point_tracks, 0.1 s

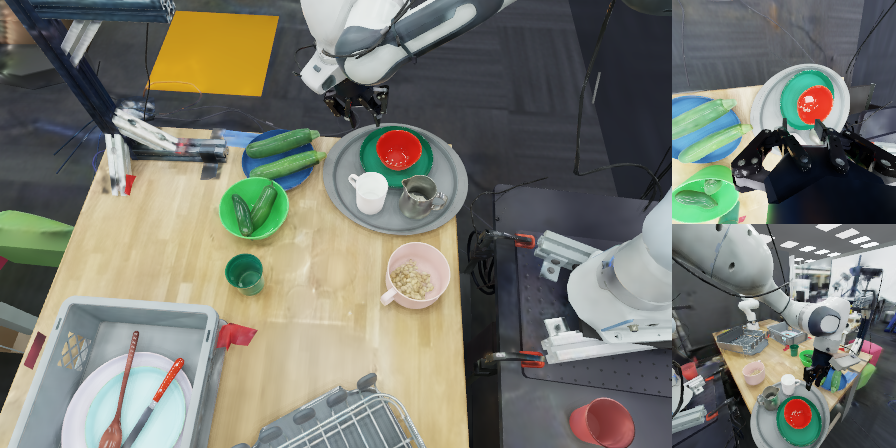R 67 -232 978, 29 47 84, 94 2 -33, 53. Camera 909, 0 -45 -89
0: (351.9, 82.6, 0.877)
1: (350.1, 122.7, 0.990)
2: (381.0, 120.9, 0.965)

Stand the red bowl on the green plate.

0: (374.6, 77.5, 0.816)
1: (349.1, 118.4, 0.929)
2: (399.3, 122.6, 0.914)
